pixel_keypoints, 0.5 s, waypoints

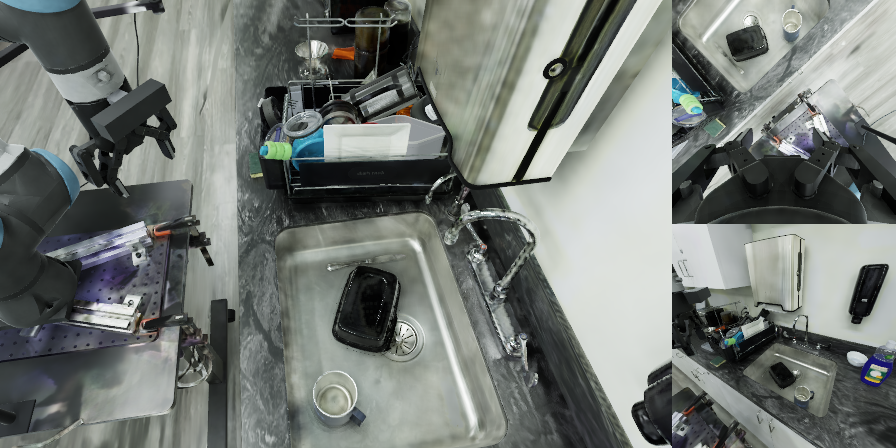R -292 -80 630, 4 59 80, -55 69 -48, 85. Camera 819, 0 -58 -81

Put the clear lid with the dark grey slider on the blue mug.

R330306553378375543340438531
